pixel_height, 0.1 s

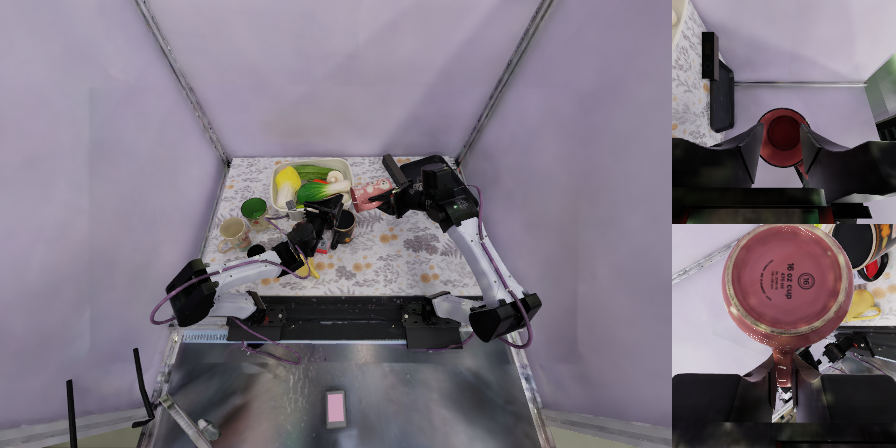R 105 630 448, -69 52 51, 21 81 -54, 14. L -1 669 474, 33 -3 94, -3 -100 -2, 45. Camera 972, -1 86 51, 100 1 0

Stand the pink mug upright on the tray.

R373194371511496506486 L338201303500500500501
